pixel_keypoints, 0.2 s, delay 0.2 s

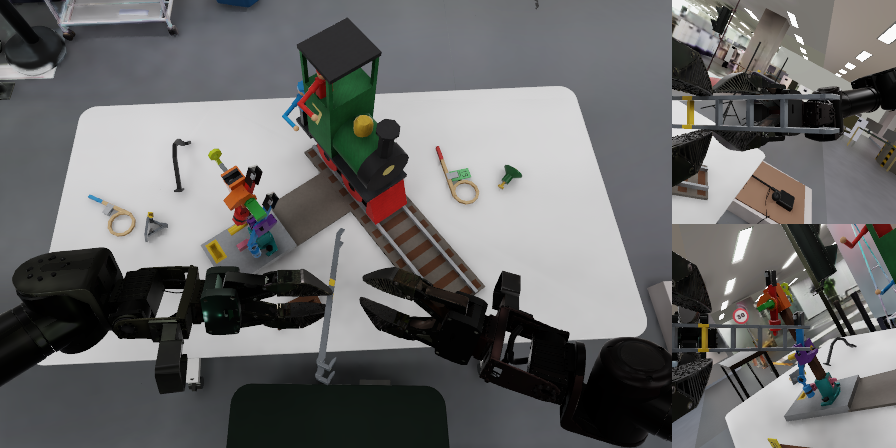R 42 97 629, -90 -32 29, -8 79 61, 44. L -15 106 614, 99 1 12, -8 79 60, 31. Camera 856, -1 -39 -92

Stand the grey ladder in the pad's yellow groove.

R620654495543581495536630499 L382614434472622437474604472
